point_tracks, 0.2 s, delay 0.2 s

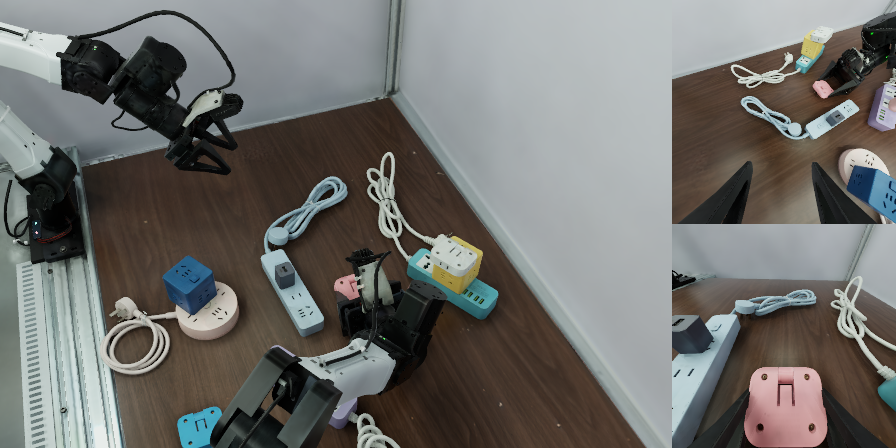R 36 114 1094, -37 -40 84, 92 -29 26, 64. L -183 -113 1079, 74 49 45, -7 73 -68, 61. Camera 896, 0 -69 -73
0: (388.1, 329.8, 0.993)
1: (334.4, 299.5, 1.083)
2: (379.9, 283.7, 1.105)
10: (164.4, 115.3, 1.025)
11: (221.8, 172.6, 1.051)
12: (230.7, 140.9, 1.106)

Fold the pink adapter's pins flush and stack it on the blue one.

0: (389.0, 320.9, 0.974)
1: (345.4, 286.9, 1.069)
2: (369.2, 278.8, 1.081)
10: (164.4, 115.3, 1.025)
11: (221.9, 172.5, 1.051)
12: (230.7, 140.9, 1.106)
